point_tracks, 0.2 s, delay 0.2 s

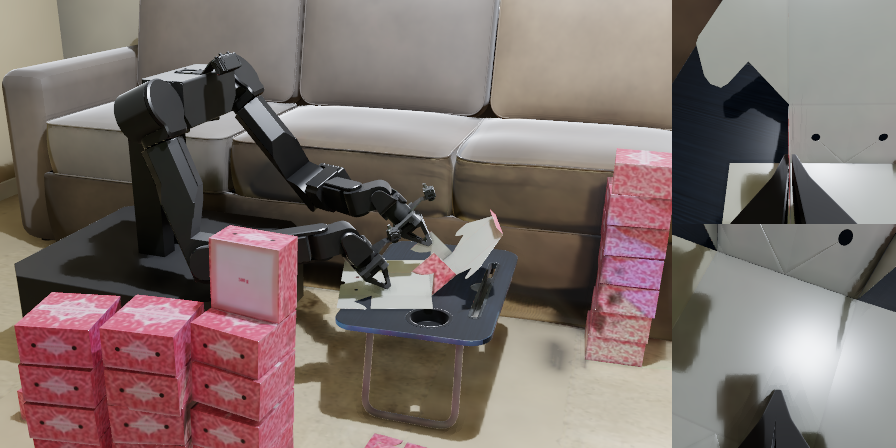R 121 145 1842, 59 69 42, 30 30 -91, 0. L 228 43 1909, 71 68 19, -7 34 -94, 2. Camera 1029, 0 -94 -34
0: (357.3, 250.8, 1.792)
1: (384.9, 282.8, 1.851)
2: (387.8, 285.8, 1.833)
10: (393.9, 208.2, 1.886)
11: (427.5, 242.7, 1.899)
12: (427.1, 239.5, 1.920)

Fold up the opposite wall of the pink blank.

0: (357.4, 251.0, 1.792)
1: (384.4, 283.6, 1.852)
2: (387.3, 286.7, 1.833)
10: (380.9, 213.1, 1.893)
11: (413.2, 248.6, 1.905)
12: (413.2, 245.8, 1.924)
